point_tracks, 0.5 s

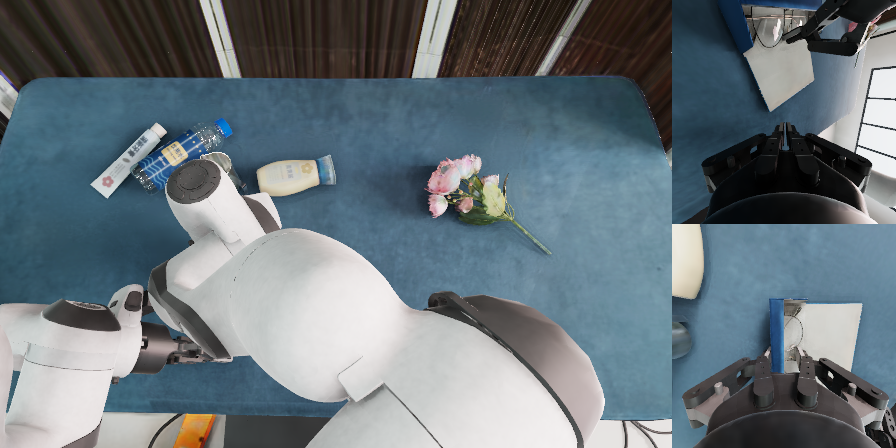R -173 77 880, 1 40 92, 40 84 -37, 36. L -195 221 798, 71 26 66, 71 -30 -64, 5. Camera 864, 0 -40 -92
0: (229.4, 241.8, 0.770)
1: (238.3, 252.2, 0.890)
2: (248.2, 278.3, 0.870)
10: (152.1, 348.5, 0.719)
11: (224.5, 353.9, 0.790)
12: (216.4, 355.8, 0.806)

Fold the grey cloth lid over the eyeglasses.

0: (228.6, 220.1, 0.774)
1: (241.5, 255.3, 0.875)
2: (240.7, 264.4, 0.863)
10: (152.7, 344.2, 0.722)
11: (224.8, 350.0, 0.793)
12: (216.6, 352.0, 0.809)
